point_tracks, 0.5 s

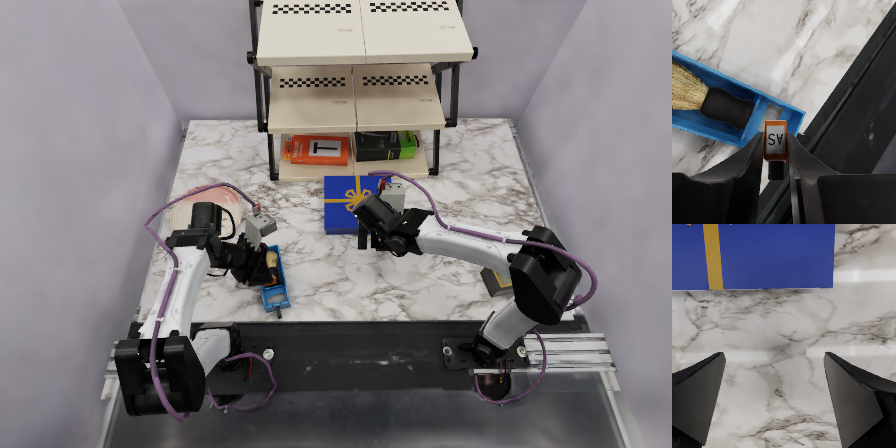R 119 39 962, -1 -13 99, 100 0 1, 79. L -163 121 882, 68 18 71, 60 42 -68, 17. Camera 929, 0 -51 -86
0: (388.6, 248.2, 0.844)
1: (362.7, 239.2, 0.962)
2: (400.7, 239.0, 0.963)
10: (222.1, 270.2, 0.798)
11: (271.2, 279.0, 0.870)
12: (263.8, 271.0, 0.895)

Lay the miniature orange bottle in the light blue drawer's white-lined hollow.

0: (388.6, 248.1, 0.844)
1: (362.5, 239.3, 0.962)
2: (400.9, 239.0, 0.963)
10: (227.1, 288.2, 0.826)
11: (275.4, 292.4, 0.895)
12: (273.7, 283.8, 0.905)
